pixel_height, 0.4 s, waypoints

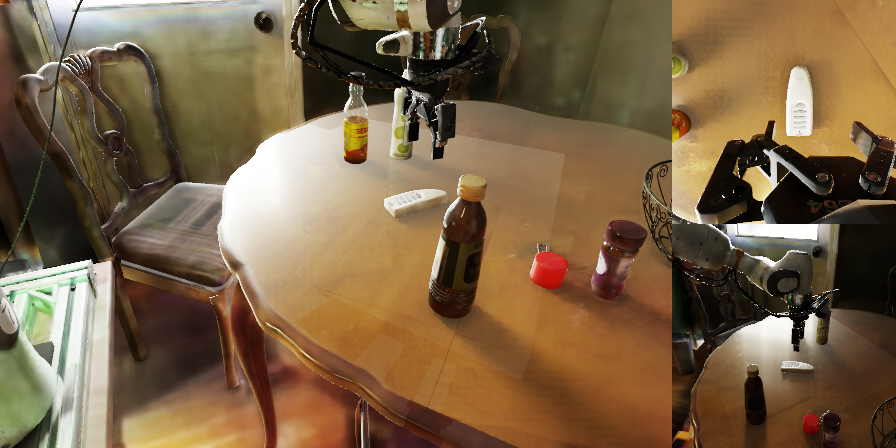R 164 361 793, 4 100 -3, 34 -4 -94, 88. Camera 485, 0 55 83, 100 0 0

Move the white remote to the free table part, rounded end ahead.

R420152119502498506499
